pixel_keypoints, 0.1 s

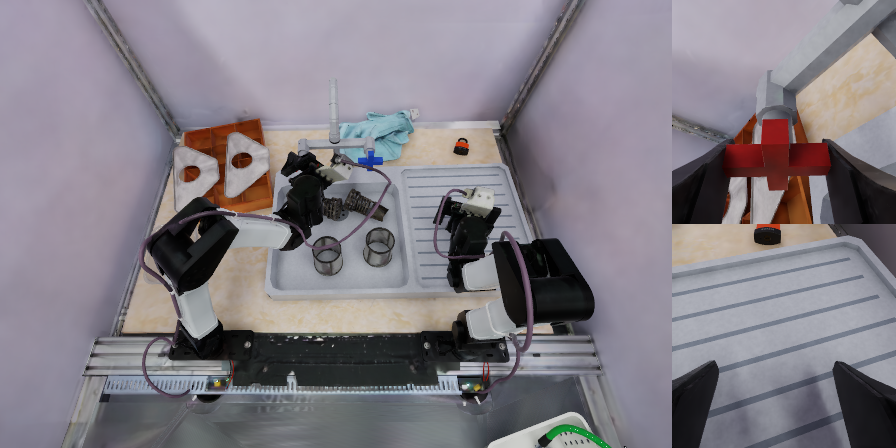R 343 -43 882, 31 -75 59, 95 24 -19, 87. L -88 -164 859, -2 -86 50, 65 37 66, 64. Camera 855, -3 -49 -87

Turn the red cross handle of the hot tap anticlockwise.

R622528500 L465464500479412478455404523
